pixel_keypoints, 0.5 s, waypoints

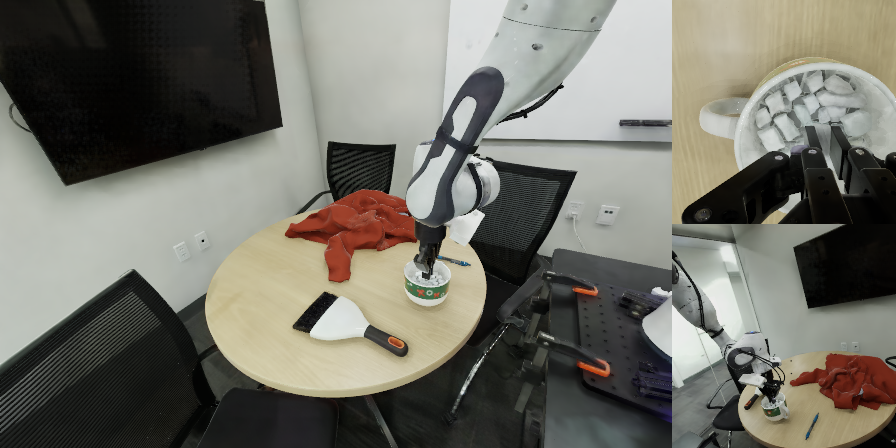R 244 130 721, 11 88 47, -62 43 -66, 13. Camera 570, -11 -87 -47

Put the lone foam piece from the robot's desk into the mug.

R593517505592571500589577512
